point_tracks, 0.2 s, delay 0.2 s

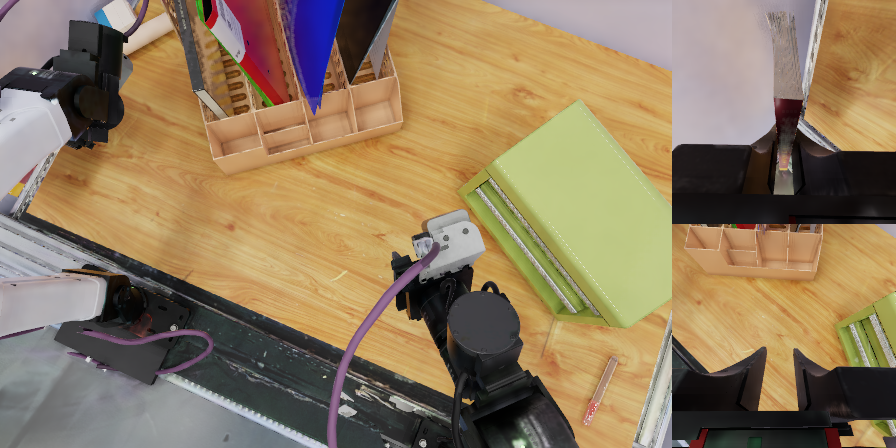R 97 38 563, -28 -71 64, 95 -32 6, 37. L -440 -148 661, -69 -18 70, 60 39 70, 13. Camera 749, 0 -16 -99
0: (451.7, 333.3, 0.486)
1: (390.1, 259.7, 0.561)
2: (430.6, 245.9, 0.564)
10: (70.4, 130.2, 0.578)
11: (61.4, 133.5, 0.673)
12: (38.3, 121.8, 0.650)

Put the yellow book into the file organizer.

0: (451.7, 333.4, 0.486)
1: (389.9, 259.8, 0.561)
2: (430.9, 245.8, 0.564)
10: (72.4, 131.4, 0.544)
11: (63.6, 122.0, 0.637)
12: (48.3, 116.1, 0.623)
